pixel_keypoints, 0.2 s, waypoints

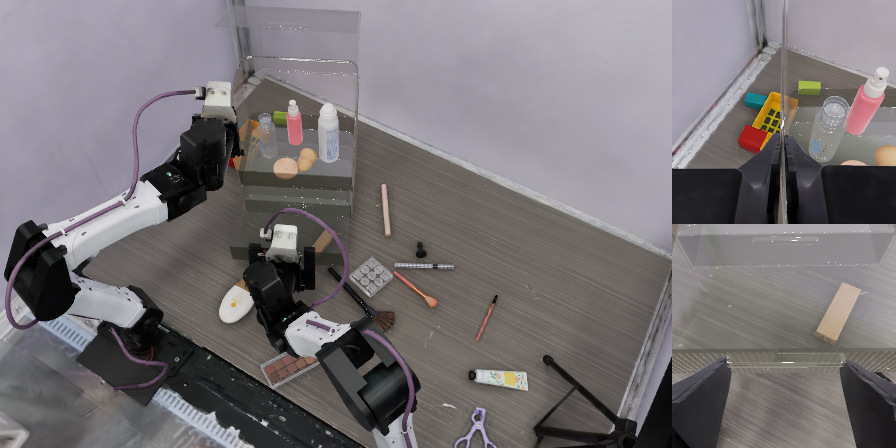R -99 67 1282, 7 -65 75, 100 6 -4, 74. L -207 -198 1228, 7 -75 65, 100 6 -4, 3. Camera 1215, 0 -54 -84

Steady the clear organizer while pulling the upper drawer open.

R444615500426546501480551500 L382413500409351500379348501
